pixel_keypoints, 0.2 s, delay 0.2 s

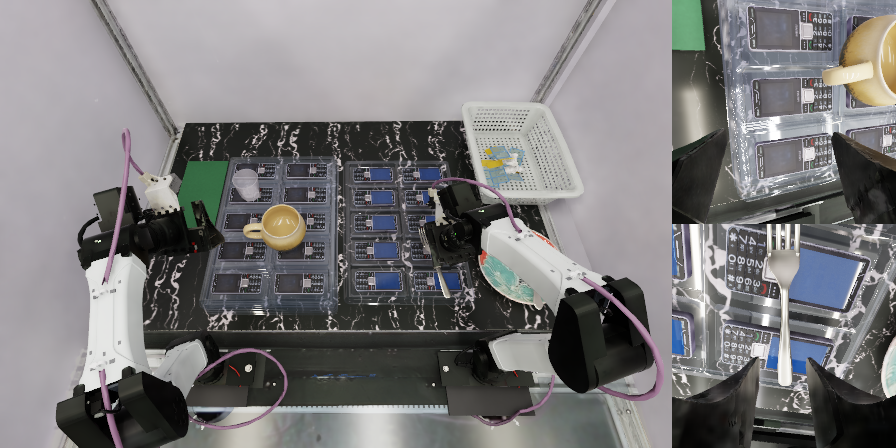R 258 89 849, -5 23 97, 98 -18 9, 35. L -293 32 772, 28 -20 94, 94 -13 -31, 84. Camera 856, -2 -51 -86

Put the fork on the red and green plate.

R619550554591560548609555548 L327545500387518500349526500
